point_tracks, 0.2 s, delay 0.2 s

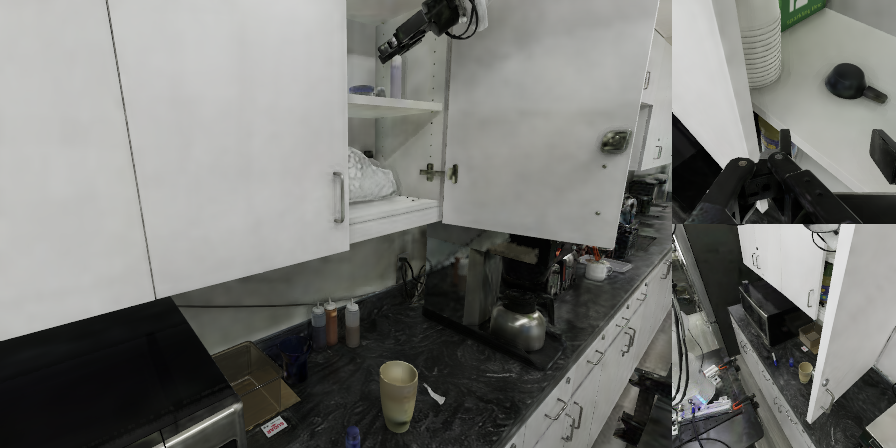R 104 -374 716, -83 49 25, 15 -24 96, 62. Camera 685, -2 -97 -23
0: (432.2, 19.3, 0.686)
1: (382.7, 49.7, 0.677)
2: (383.1, 59.5, 0.755)

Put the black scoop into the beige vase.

0: (403.4, 33.4, 0.750)
1: (360.2, 60.4, 0.730)
2: (359.1, 68.8, 0.809)
